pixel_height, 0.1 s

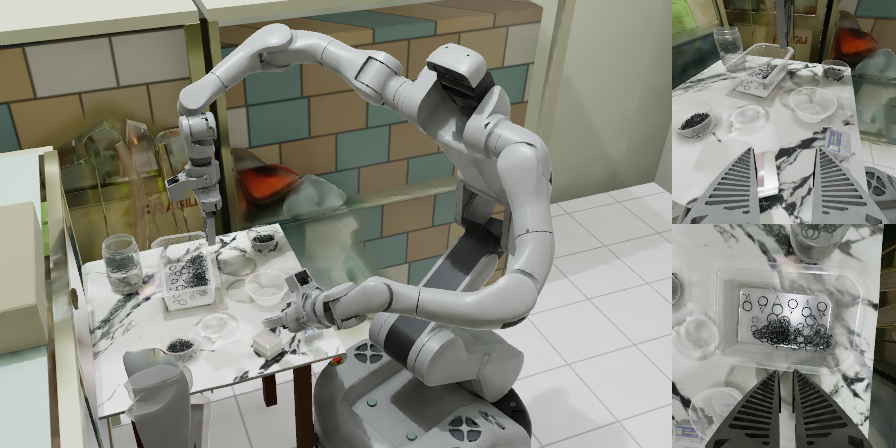R -344 1143 1597, 1 100 -2, -36 2 93, 16. L -135 1177 1320, -46 64 62, 80 0 60, 79. Base. Camera 1276, 0 56 83, 100 0 0

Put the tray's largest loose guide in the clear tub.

R200247107500520500499 L281316099500500500501 B500500500
